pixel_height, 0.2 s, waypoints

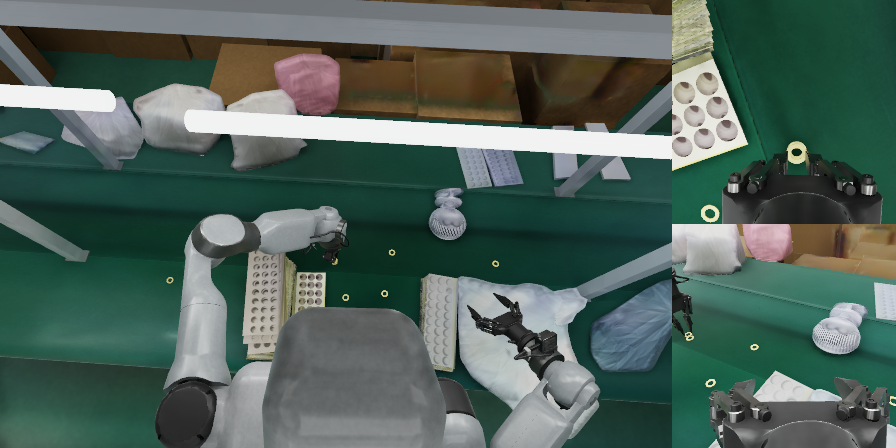R 429 1057 263, -33 57 75, 92 1 39, 89. L 2 1257 462, 5 100 -2, 36 0 93, 22. Camera 1280, 1 90 43, 100 -1 0

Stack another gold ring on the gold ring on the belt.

L335261011500500500494
